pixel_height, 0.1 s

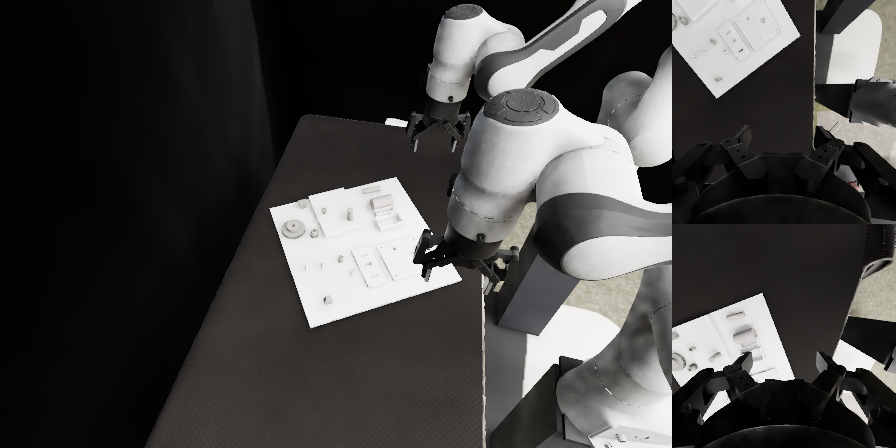R 239 690 850, -1 100 -1, 100 1 0, 85. L 190 585 388, 0 100 1, 97 0 -26, 85. Camera 890, 0 75 66, 100 0 0

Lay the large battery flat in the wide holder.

R415162157500487498500
